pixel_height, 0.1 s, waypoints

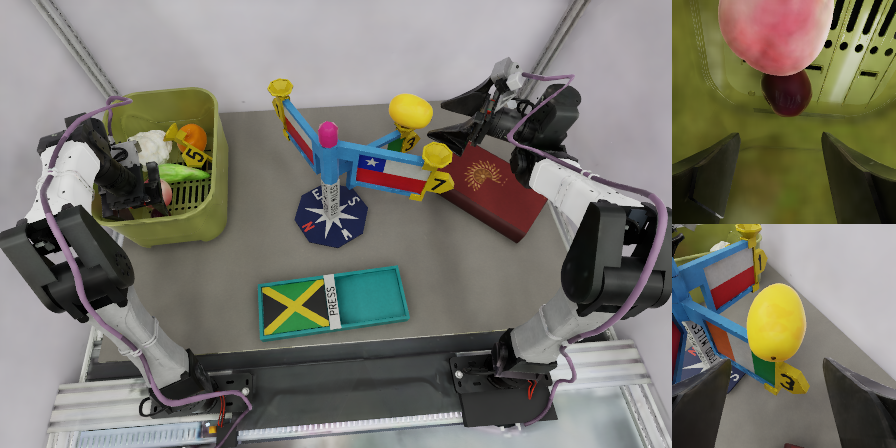R 211 549 519, -91 -1 42, 42 -1 91, 83. L -439 712 388, -1 98 18, 96 -3 26, 73. Camera 816, -1 89 45, 100 1 0

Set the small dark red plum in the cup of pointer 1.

R441118267500501500501 L155216079501501501499
